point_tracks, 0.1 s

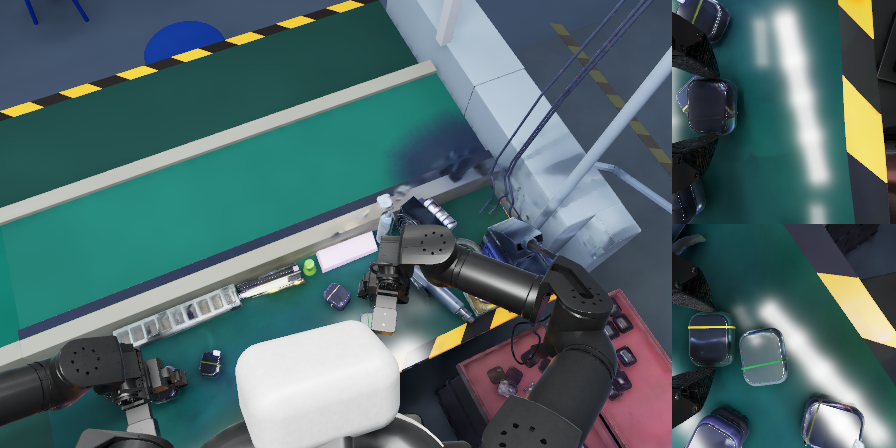R 106 174 1253, 0 42 91, -99 -13 6, 56. L -365 353 1151, 0 42 91, -95 30 -13, 56. Camera 1227, 0 -42 -91
0: (386.5, 282.4, 1.144)
1: (398.2, 301.4, 1.250)
2: (365.7, 296.8, 1.255)
10: (146.2, 381.2, 1.042)
11: (146.8, 395.8, 1.146)
12: (182.0, 383.8, 1.156)

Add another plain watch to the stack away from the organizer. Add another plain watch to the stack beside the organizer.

0: (384.5, 279.5, 1.134)
1: (393.2, 298.5, 1.241)
2: (367.1, 294.9, 1.244)
10: (142.1, 379.7, 1.031)
11: (146.8, 393.3, 1.136)
12: (174.9, 383.7, 1.144)
